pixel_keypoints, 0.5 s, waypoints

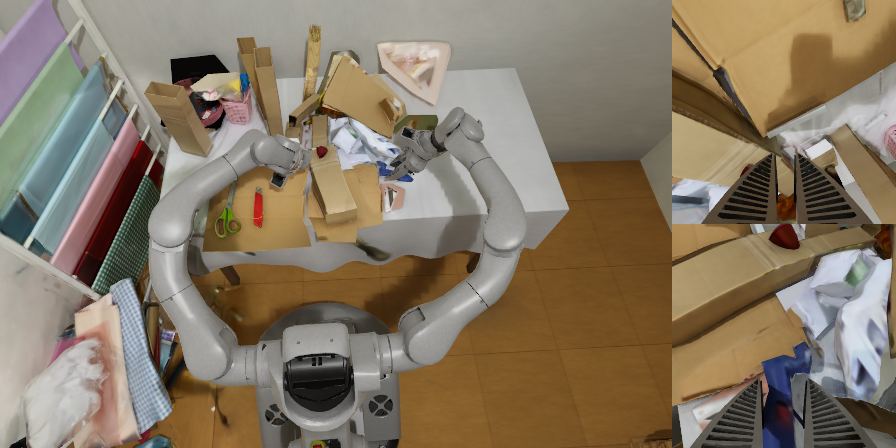R 188 -179 1328, -42 24 87, 32 -86 39, 47. L -120 -221 1310, 5 -16 99, -88 -47 -3, 20. Camera 1165, -1 -47 -88

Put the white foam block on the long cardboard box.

R576400499555426505557415494 L456403510458398508463409510
